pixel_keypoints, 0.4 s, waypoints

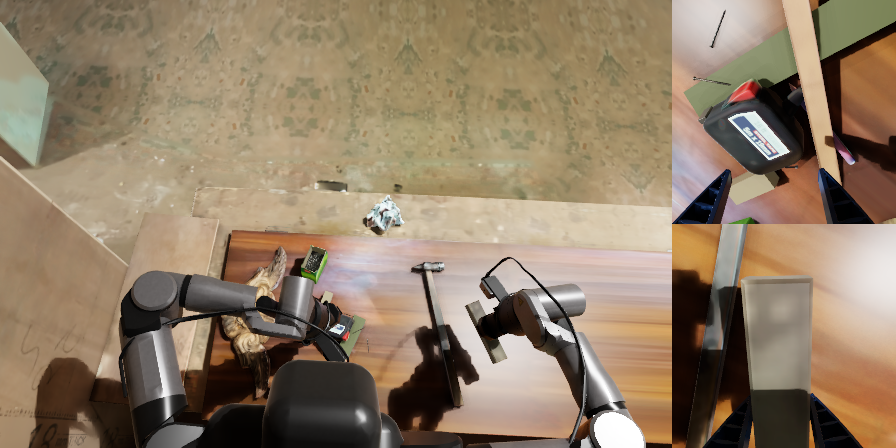R 381 268 1164, -14 39 91, 92 -30 27, 34. L -30 264 1182, 23 35 91, -80 60 -4, 53. Camera 1326, 2 -41 -91

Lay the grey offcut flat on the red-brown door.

R717645514691664516698661506 L478678498484702494500673499
